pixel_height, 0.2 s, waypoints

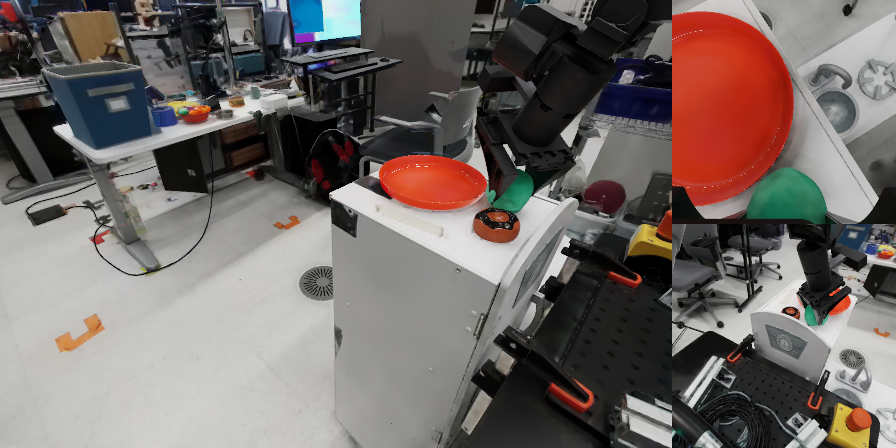R 264 252 436, -9 90 44, 98 0 21, 51. Camera 278, -1 57 82, 100 1 0

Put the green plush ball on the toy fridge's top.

R519173069512500502459
